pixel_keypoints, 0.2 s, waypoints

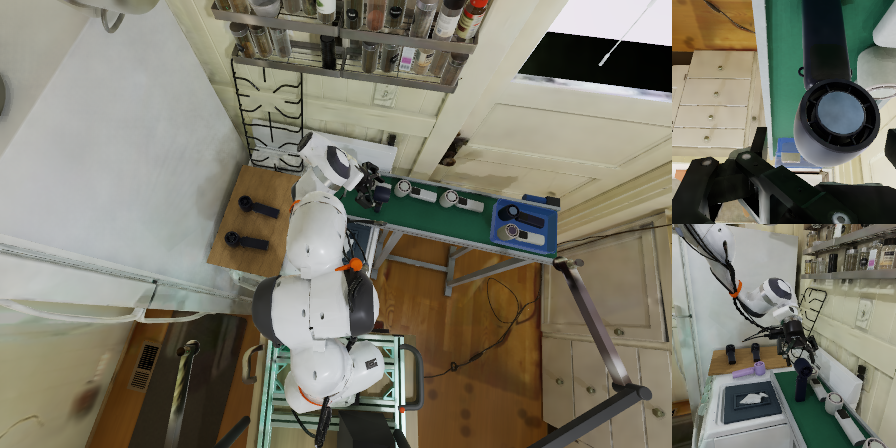R 156 -103 1016, 71 36 61, 20 -93 31, 86. Camera 1152, -1 -31 -95

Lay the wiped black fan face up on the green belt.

R523432515544477503550433506
